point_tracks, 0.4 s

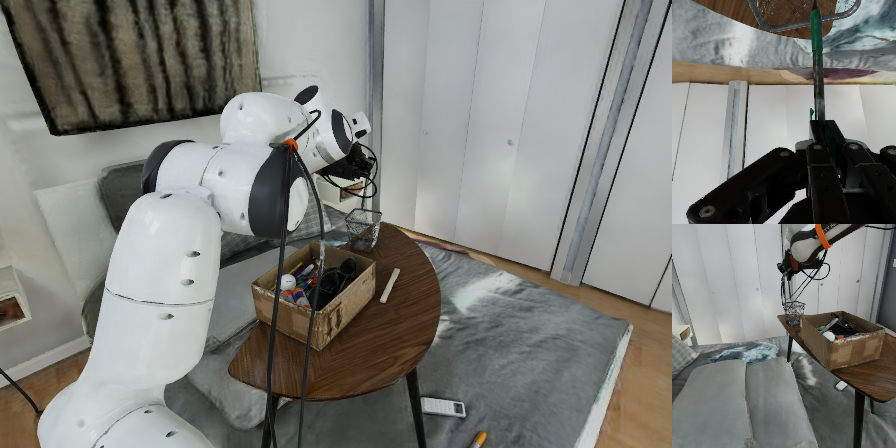R 90 -153 1071, 46 41 79, -77 -25 58, 8. Camera 590, -5 -89 -45
0: (348.7, 150.7, 0.976)
1: (369.6, 174.3, 1.063)
2: (362.0, 172.8, 1.079)

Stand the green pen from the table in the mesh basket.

0: (347.1, 172.0, 0.993)
1: (366.5, 193.1, 1.082)
2: (361.2, 191.6, 1.094)
